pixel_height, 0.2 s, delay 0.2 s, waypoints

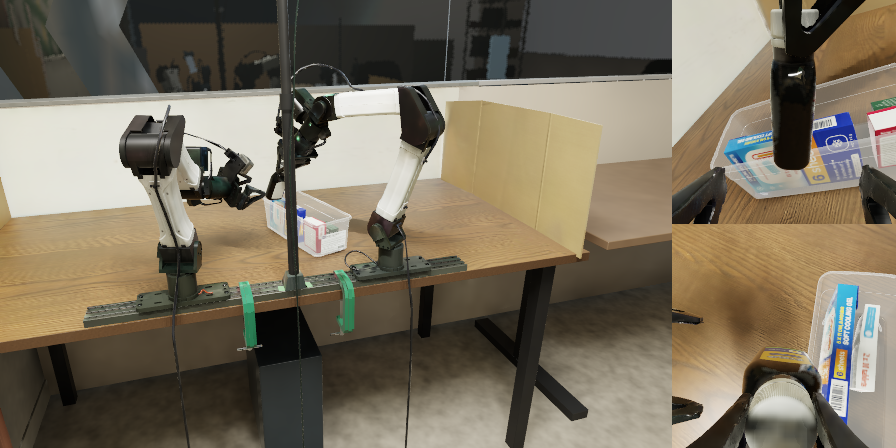R -145 348 1313, -53 74 41, 71 12 70, 30. L -224 393 1279, 72 20 66, 58 35 -73, 65. Camera 577, 0 36 93, 100 0 0

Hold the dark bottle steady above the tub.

R282166240503495504489 L253191176503502500501
